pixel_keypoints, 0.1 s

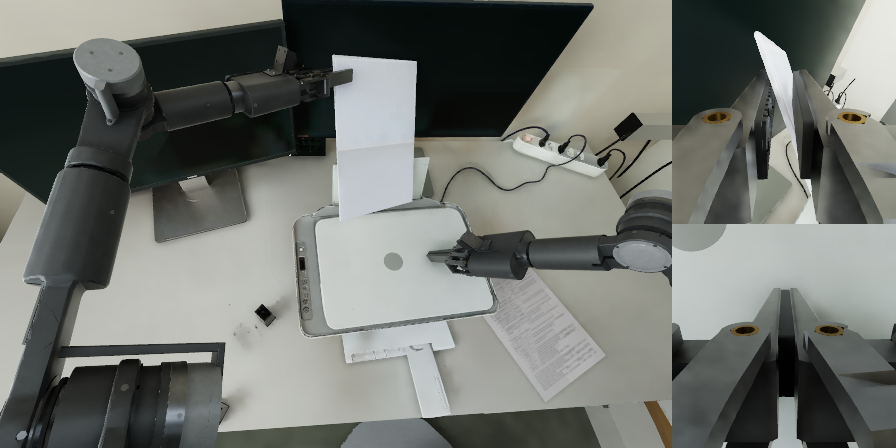R 215 71 666, -47 11 87, 60 -68 41, 0. L 10 -261 537, 79 -39 47, 61 53 -59, 10. Camera 770, 6 -48 -87

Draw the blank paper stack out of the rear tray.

R648548502596554502600544502 L445300488511282489503278480
